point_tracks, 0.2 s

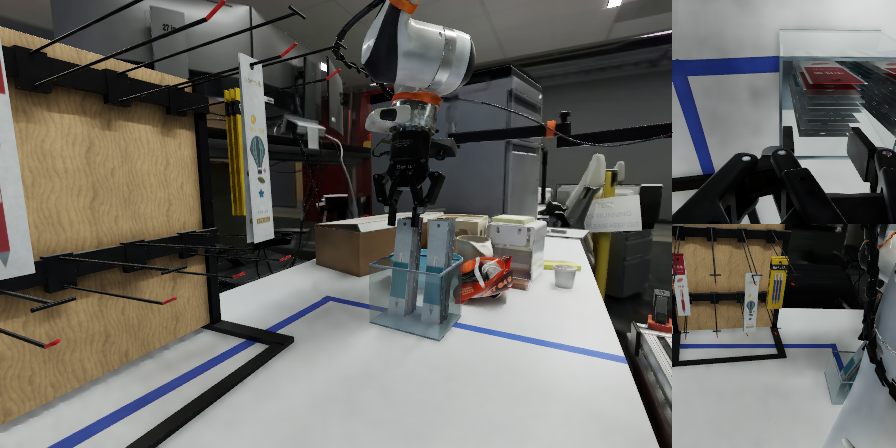R 128 -6 644, -10 99 -4, 80 6 -59, 41. Camera 267, -2 -99 -13
0: (409.2, 158.9, 0.649)
1: (389.0, 220.3, 0.662)
2: (418.6, 221.9, 0.626)

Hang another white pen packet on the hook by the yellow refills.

0: (409.2, 158.9, 0.649)
1: (398.3, 220.8, 0.650)
2: (408.5, 221.4, 0.638)
